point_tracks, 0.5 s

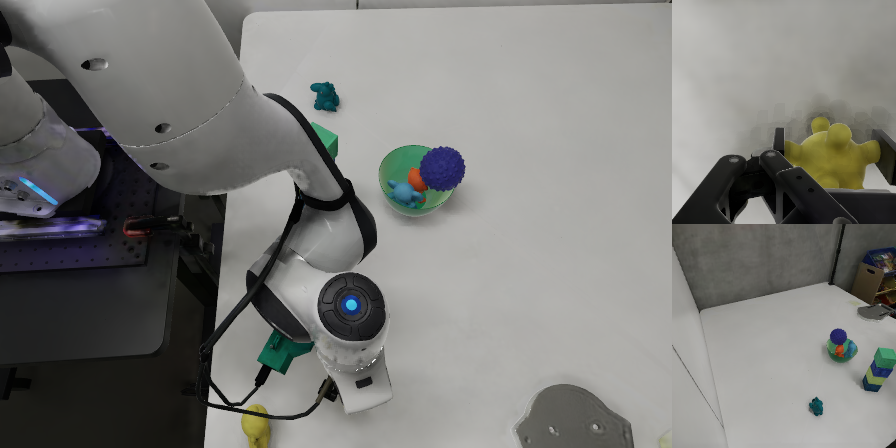R 16 237 733, 0 46 89, 45 -79 41, 65. Camera 789, 0 -46 -89
0: (347.2, 349.6, 0.626)
1: (334.2, 387.2, 0.715)
2: (356.3, 340.9, 0.750)

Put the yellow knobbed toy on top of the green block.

0: (334.1, 263.7, 0.557)
1: (323.5, 304.0, 0.655)
2: (342.2, 282.0, 0.672)
